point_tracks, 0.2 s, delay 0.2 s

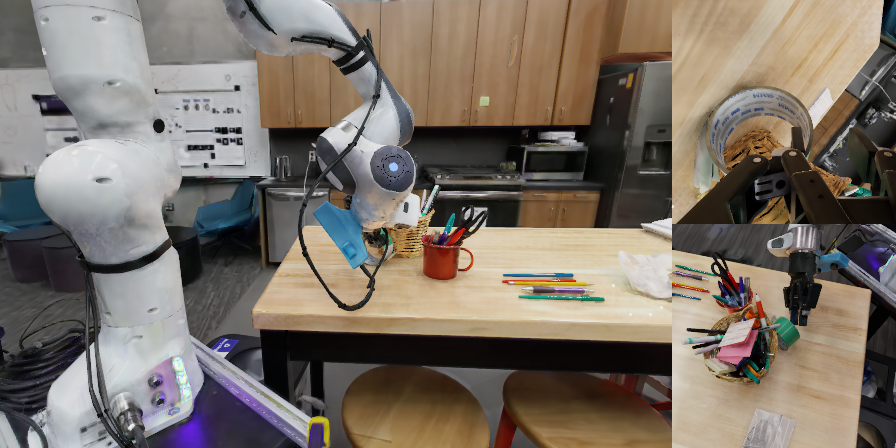R 57 16 820, -8 29 95, -58 -79 19, 38. Camera 323, -1 -96 -26
0: (368.3, 214.9, 0.706)
1: (367.0, 240.5, 0.815)
2: (352.7, 221.1, 0.826)

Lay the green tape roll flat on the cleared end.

0: (368.6, 220.8, 0.730)
1: (367.8, 246.0, 0.837)
2: (353.8, 227.4, 0.850)
